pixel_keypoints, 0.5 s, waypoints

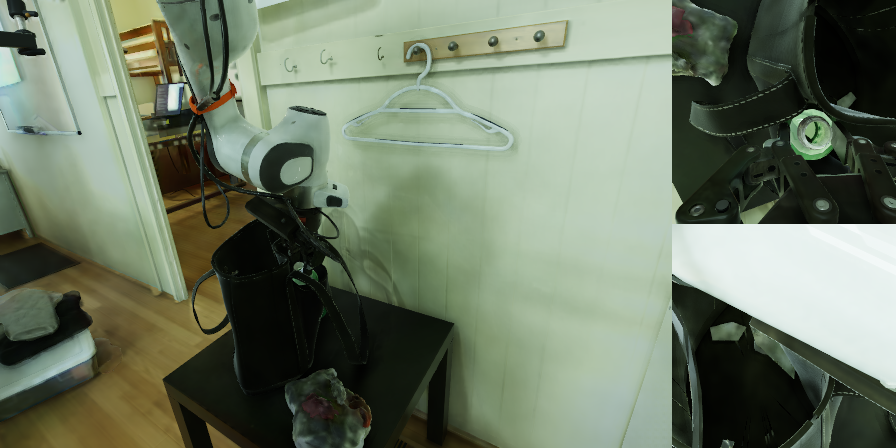R -78 96 804, -8 86 50, -70 -41 59, 42. Camera 191, -8 -92 -38

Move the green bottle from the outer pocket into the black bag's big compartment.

R468497504469569520464562489
